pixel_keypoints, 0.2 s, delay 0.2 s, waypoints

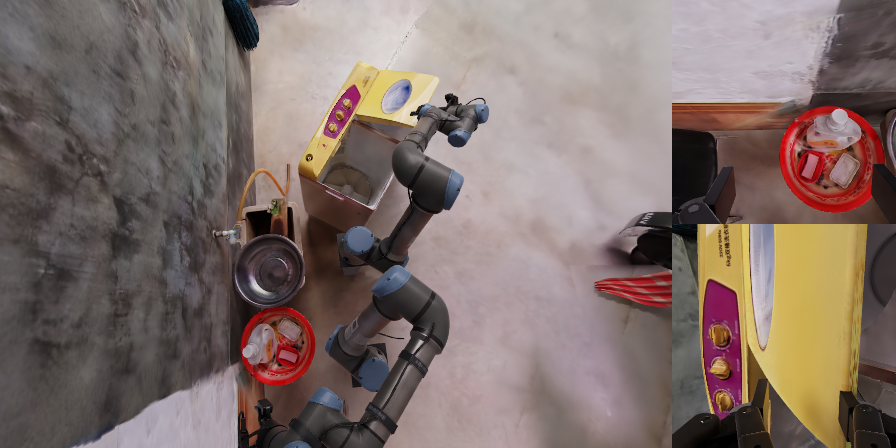R 362 -489 1472, -69 -19 70, 56 47 68, 45. L -228 587 940, -48 26 84, -10 -97 24, 88. Camera 2259, 0 -25 -97

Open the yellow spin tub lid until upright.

R601332480574328485580343484
